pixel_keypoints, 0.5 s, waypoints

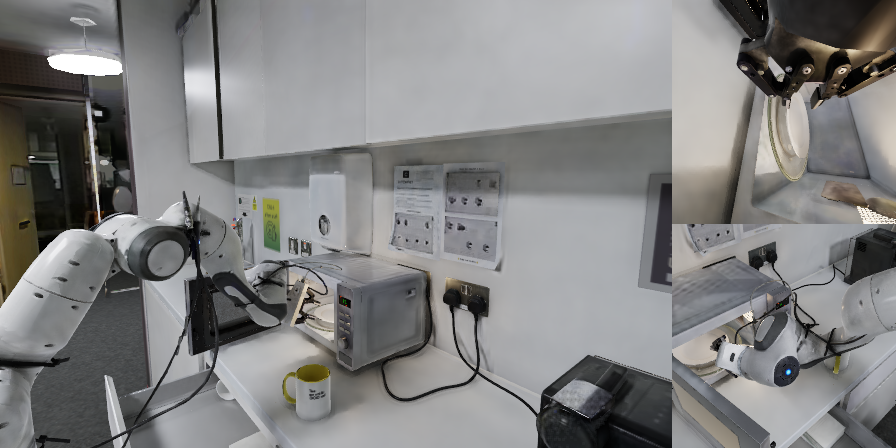R -71 297 1257, 68 38 63, 35 -92 18, 40. Camera 561, 0 -99 -13

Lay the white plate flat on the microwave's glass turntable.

R429599440455624444462603443
